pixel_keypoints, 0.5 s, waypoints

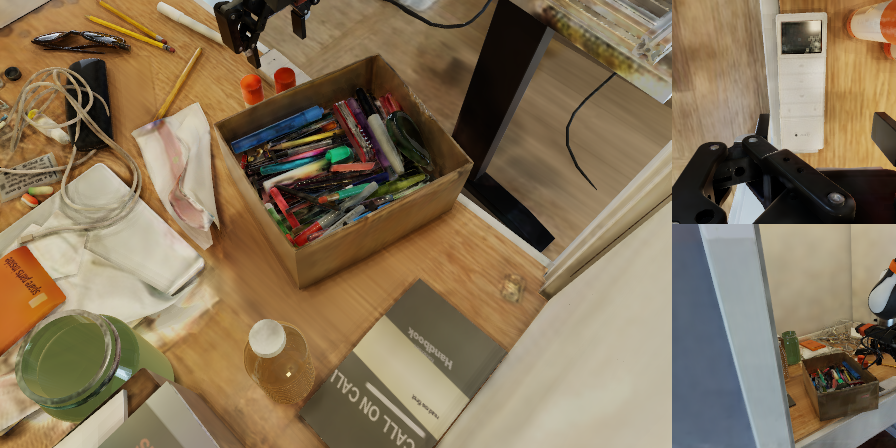R -80 -240 679, 1 46 89, -73 61 -30, 76. Camera 572, 0 -45 -89

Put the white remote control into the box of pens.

R439124497473206497422256499
